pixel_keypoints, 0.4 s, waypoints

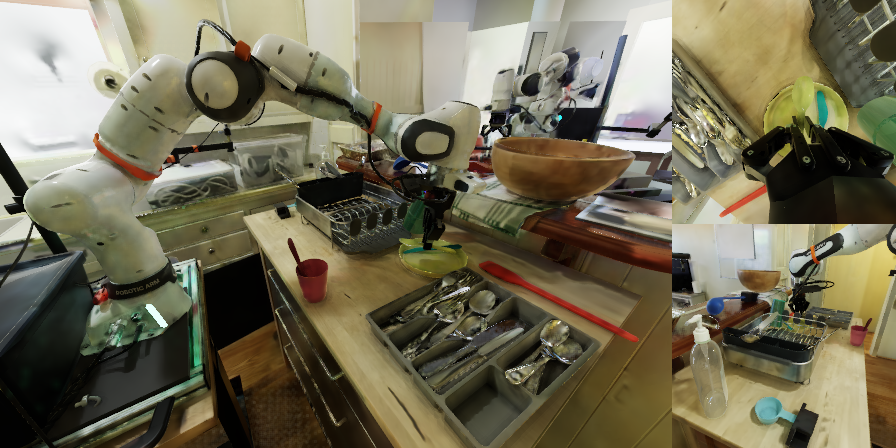R 250 53 677, -7 90 44, 14 -43 89, 15. Camera 426, -5 -90 -44

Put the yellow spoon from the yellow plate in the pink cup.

R596424390570491415570485397
